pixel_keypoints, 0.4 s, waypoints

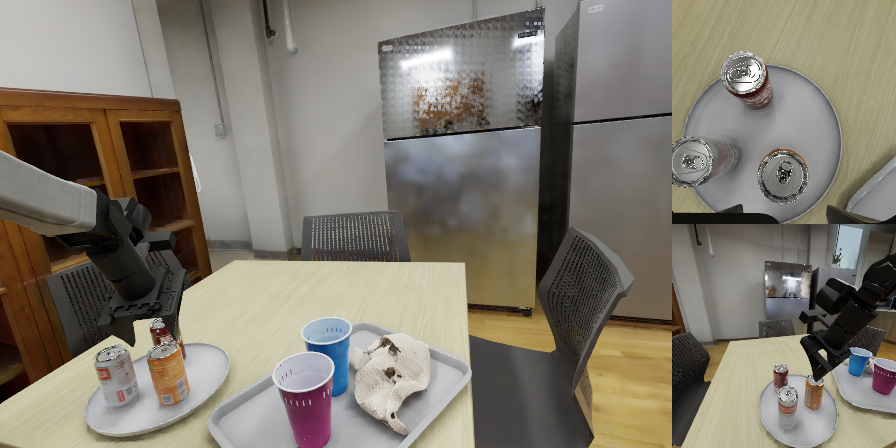R -320 199 621, 6 72 69, 99 -11 4, 73. Camera 453, -11 -97 -23

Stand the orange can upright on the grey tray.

R301645568304703555354693557
